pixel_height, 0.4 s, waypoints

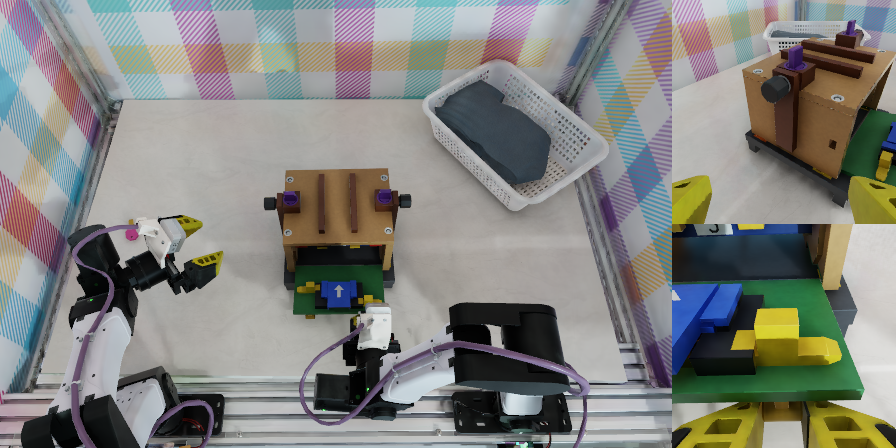R 50 920 324, -2 40 91, 100 1 2, 18. L -234 776 416, 78 20 59, 60 1 -80, 69. Camera 967, -1 87 50, 100 1 0

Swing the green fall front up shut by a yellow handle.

R370298110493499500495 L207241190500500500500
